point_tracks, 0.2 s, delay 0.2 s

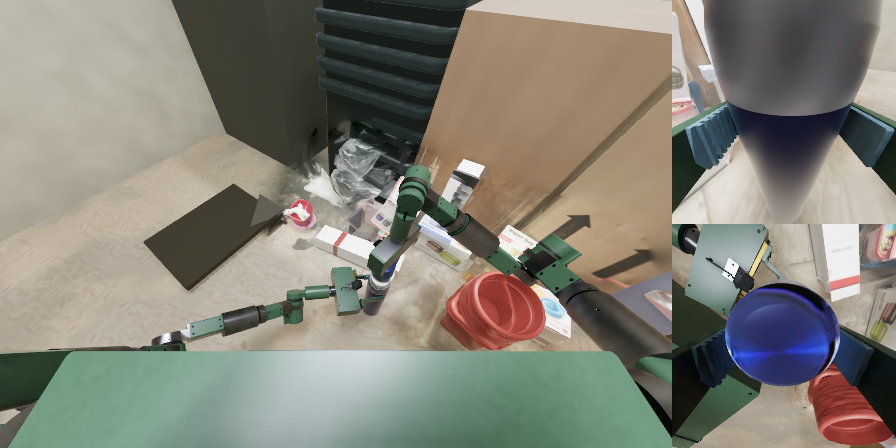R 150 130 678, 1 62 78, 72 -55 43, 69. L 141 223 801, 97 -2 22, 15 77 -61, 75. Base. Camera 972, -1 -62 -79
0: (394.4, 245.7, 0.584)
1: (377.0, 277.5, 0.659)
2: (395.5, 258.6, 0.697)
10: (343.2, 290.3, 0.774)
11: (380.0, 300.8, 0.772)
12: (372.8, 275.2, 0.831)
base: (0.000, 0.000, 0.000)

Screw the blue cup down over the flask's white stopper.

0: (391.4, 252.7, 0.611)
1: (377.0, 280.4, 0.690)
2: (391.1, 265.9, 0.720)
10: (343.2, 290.2, 0.774)
11: (379.3, 298.3, 0.777)
12: (373.5, 277.3, 0.825)
base: (0.000, 0.000, -0.001)
